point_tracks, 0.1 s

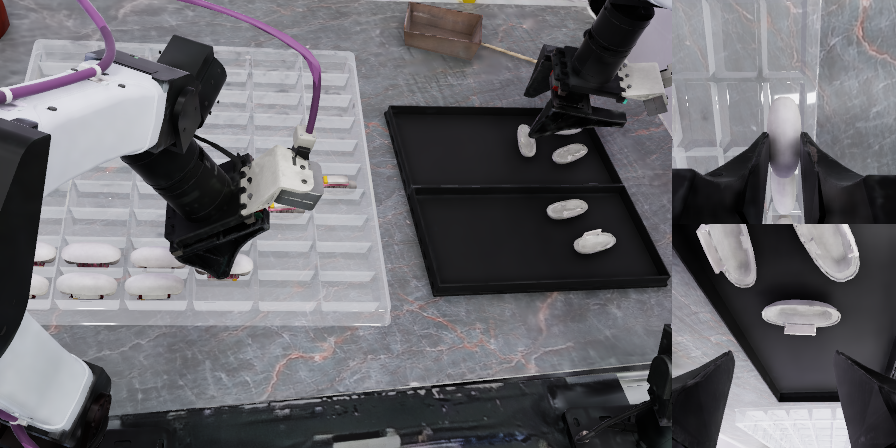R 282 -156 1026, -17 56 81, -8 81 -58, 75. L -117 35 773, 42 54 73, 9 77 -63, 22. Camera 713, 16 -62 -77
0: (576.8, 45.9, 0.929)
1: (536.6, 87.4, 1.053)
2: (541.8, 136.8, 0.998)
10: (155.9, 192.0, 0.685)
11: (224.5, 274.2, 0.759)
12: (224.7, 241.7, 0.786)

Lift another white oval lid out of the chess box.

0: (574.8, 49.0, 0.932)
1: (535.7, 91.6, 1.056)
2: (543.9, 140.8, 1.000)
10: (160.9, 203.3, 0.697)
11: (225.9, 275.2, 0.779)
12: (226.0, 260.0, 0.791)
